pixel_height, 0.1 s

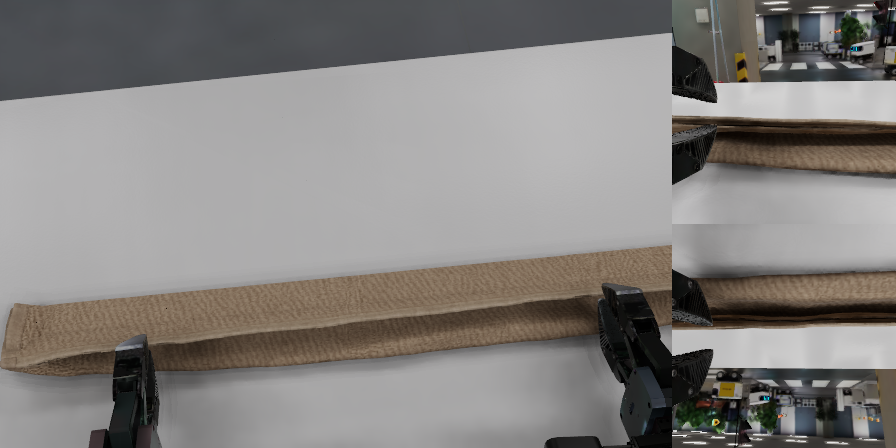R 292 788 342, -11 34 93, -5 -94 34, 23. L -202 789 284, -11 35 93, 4 94 -34, 23. Camera 841, 0 88 48, 100 0 0

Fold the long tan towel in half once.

R609298053500500500501 L142353052500500500501
